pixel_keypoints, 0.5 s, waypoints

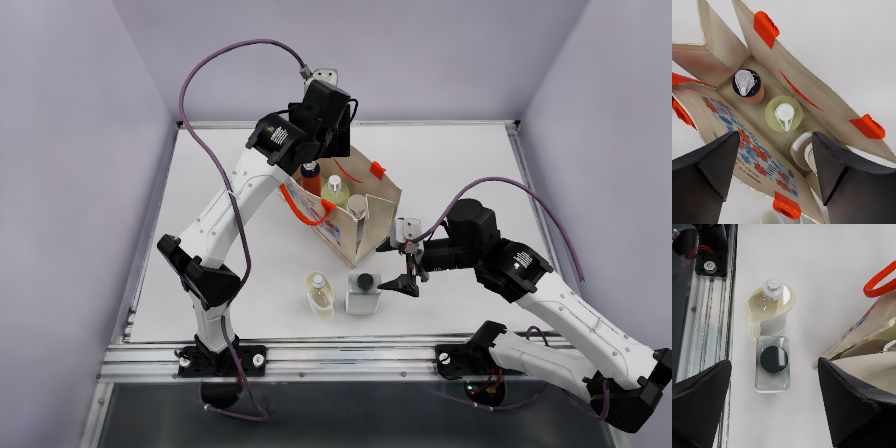R 90 85 748, -92 15 36, 0 -93 38, 73. L -27 -175 804, 9 -41 91, 100 3 -8, 62. Camera 961, 0 -50 -87

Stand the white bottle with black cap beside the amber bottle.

R607553504547600504545528506 L480398500506378500469377500
